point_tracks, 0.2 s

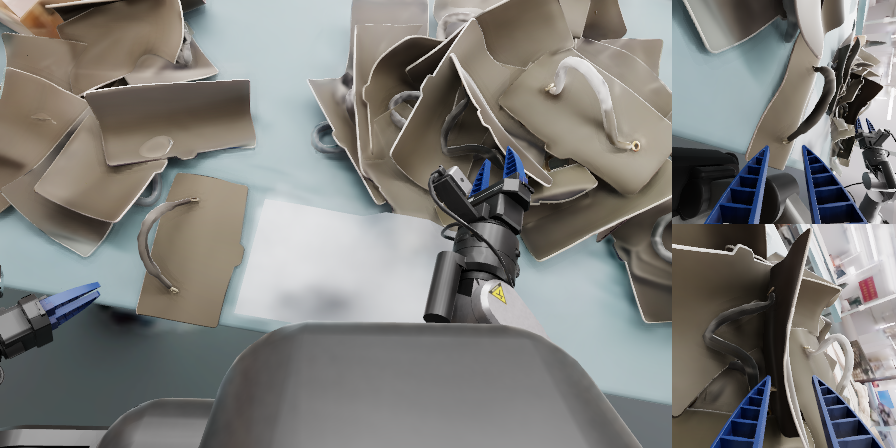R 264 -101 782, 28 -79 55, 54 -35 -77, 41. L -406 117 807, 70 -39 60, 38 -50 -78, 32. Camera 893, 0 -25 -97
0: (492.3, 219.6, 0.715)
1: (485.2, 169.7, 0.805)
2: (515.1, 152.8, 0.758)
10: (13.3, 332.2, 0.736)
11: (92.2, 288.0, 0.787)
12: (92.4, 300.2, 0.828)

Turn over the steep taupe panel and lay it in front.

0: (488.8, 220.2, 0.716)
1: (481.4, 170.7, 0.806)
2: (510.7, 153.5, 0.760)
10: (13.2, 332.2, 0.736)
11: (92.1, 287.9, 0.787)
12: (92.4, 300.3, 0.828)
